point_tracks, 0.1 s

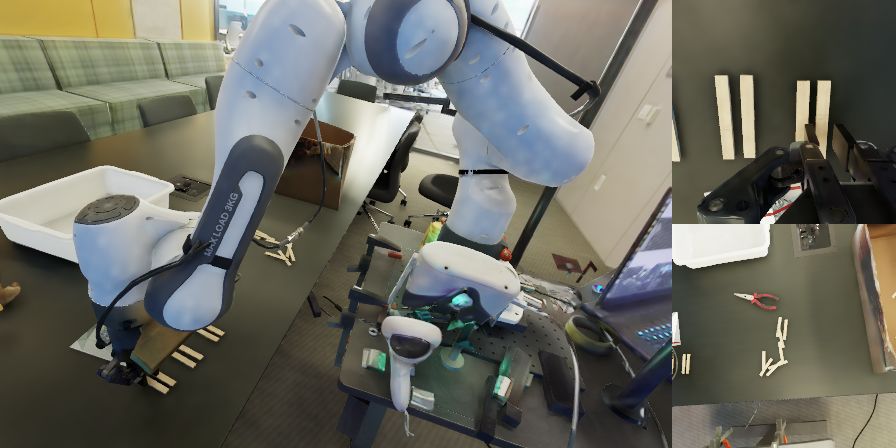R -337 268 581, -16 85 51, -38 42 -82, 17. Camera 599, 16 -85 -51
0: (137.2, 328.5, 0.520)
1: (156.0, 366.2, 0.596)
2: (138.1, 382.9, 0.565)

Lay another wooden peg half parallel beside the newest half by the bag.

0: (136.8, 319.9, 0.513)
1: (156.7, 358.5, 0.591)
2: (137.1, 376.4, 0.558)
